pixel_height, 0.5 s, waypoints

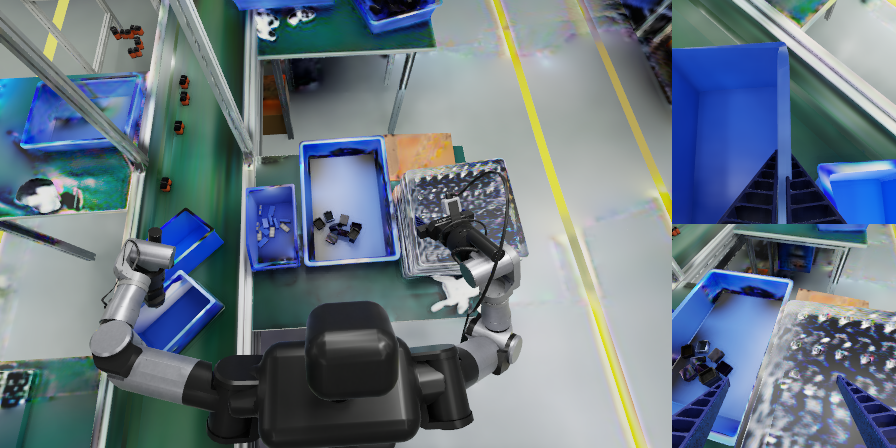R 293 962 388, -27 58 77, 94 1 33, 103. L -610 1130 131, -39 82 -42, -73 0 68, 8. Camera 1278, 0 94 34, 100 0 0

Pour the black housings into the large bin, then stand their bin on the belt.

L153306125500500500492
